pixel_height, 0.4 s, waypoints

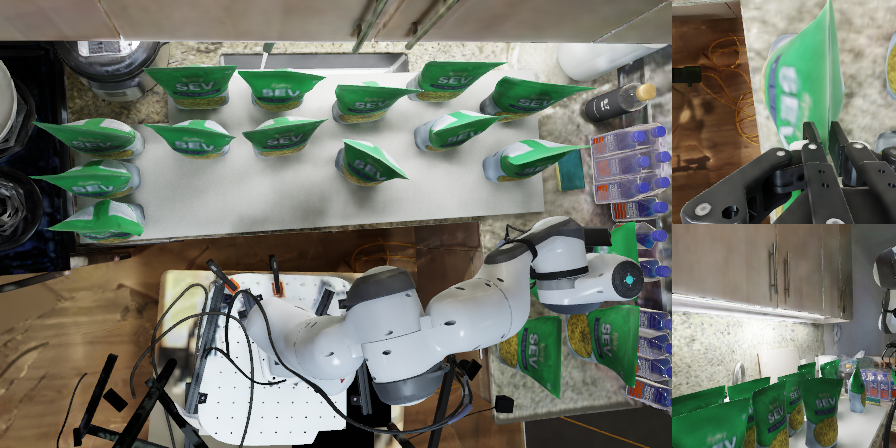R 733 1262 -73, 13 99 1, 99 -13 -2, 13. Camera 1520, 17 99 2, 99 -17 0

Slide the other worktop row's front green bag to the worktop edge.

R548268252500500501540
